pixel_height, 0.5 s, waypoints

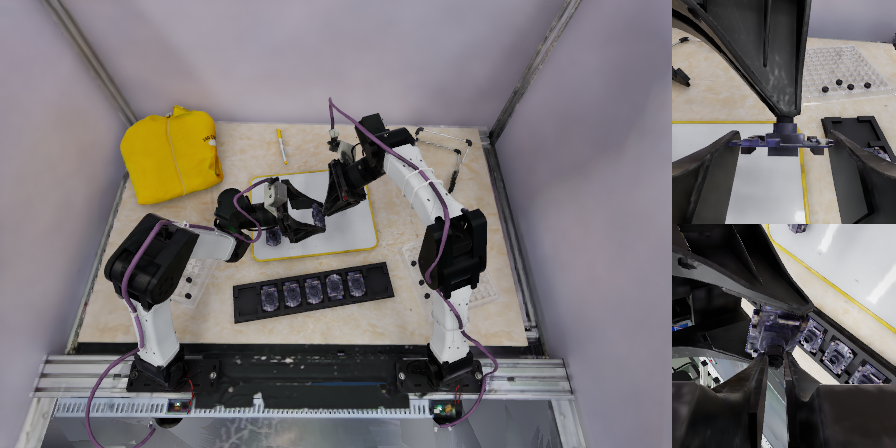R -6 750 432, -73 68 -9, 63 72 29, 13. L -27 771 424, 99 -9 10, 10 -4 -99, 64. Camera 931, 2 89 46, 100 -2 0

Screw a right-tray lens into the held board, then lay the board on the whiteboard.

R329210174404584491487 L319215164501500499459
